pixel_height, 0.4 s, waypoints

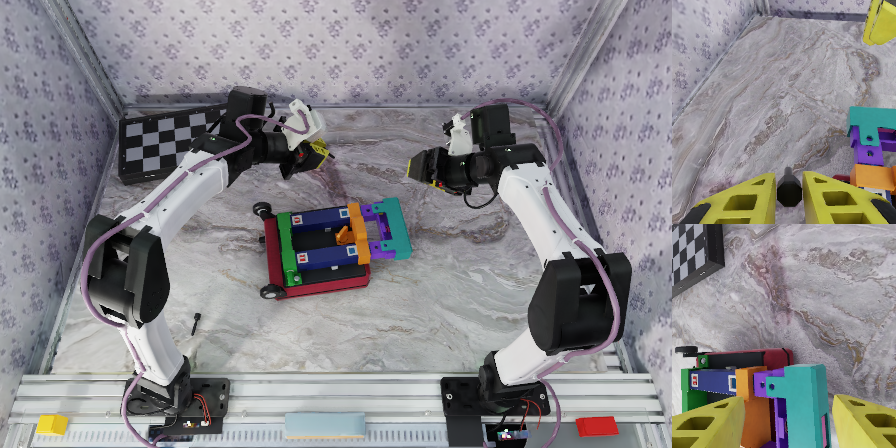R 169 758 553, -56 72 41, 81 59 8, 45. L -29 719 588, 81 48 35, 34 10 -93, 11. Camera 953, 0 86 50, 100 0 0

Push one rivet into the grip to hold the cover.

R431197152441546509501 L360174201468482531489
